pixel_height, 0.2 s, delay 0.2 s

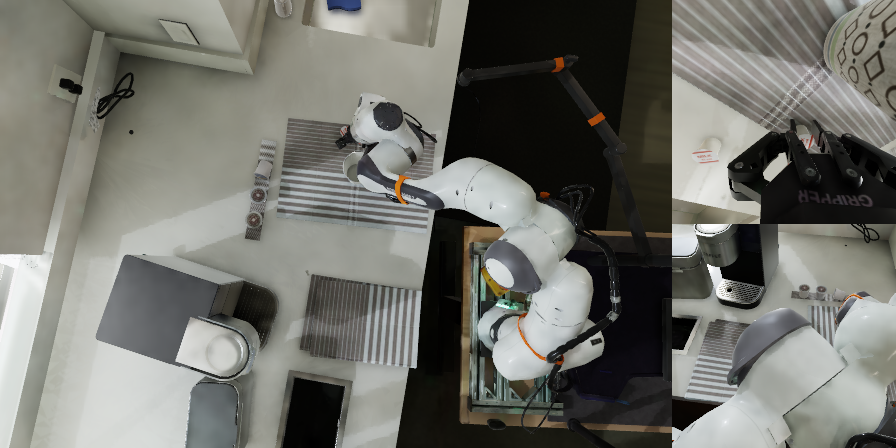R 40 1407 368, -23 97 11, -81 -13 -57, 29. Camera 1429, 0 100 8, 100 0 0

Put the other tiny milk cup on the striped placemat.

R350138026500500500499
